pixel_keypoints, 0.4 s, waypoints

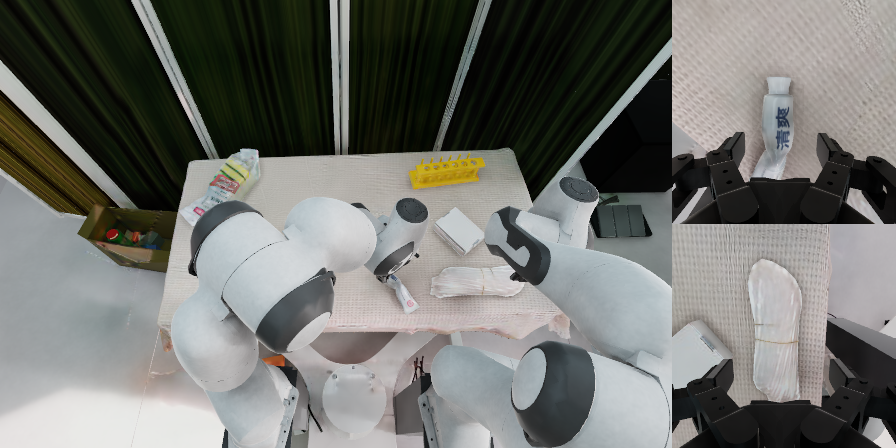R 452 96 989, 1 49 87, 1 87 -49, 85. L 161 130 1087, 0 49 87, 67 -65 36, 64. Camera 1098, -1 -49 -87

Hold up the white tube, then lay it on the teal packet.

R693524500668526502678586498 L561551543564562538547591540
